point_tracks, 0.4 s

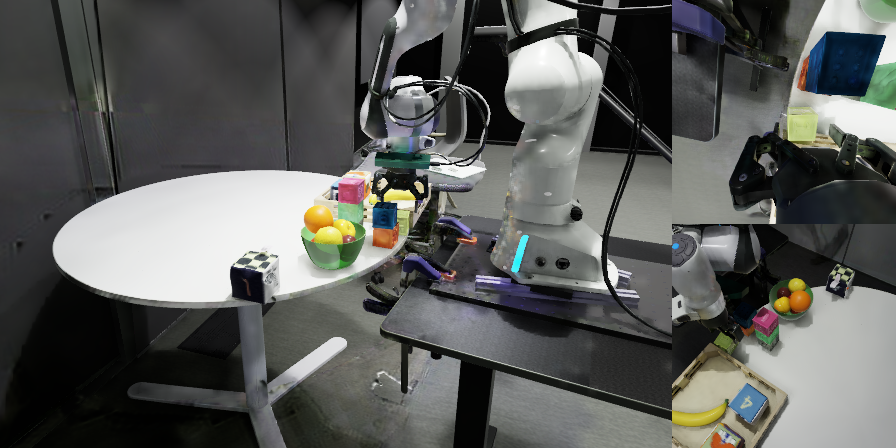R 170 -35 1289, -1 93 37, -97 -9 21, 88. Camera 511, 0 -93 -37
0: (401.5, 168.0, 1.244)
1: (419.0, 212.9, 1.278)
2: (379.2, 209.4, 1.300)

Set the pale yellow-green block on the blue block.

0: (400.7, 178.3, 1.261)
1: (418.8, 222.0, 1.294)
2: (379.2, 219.0, 1.317)
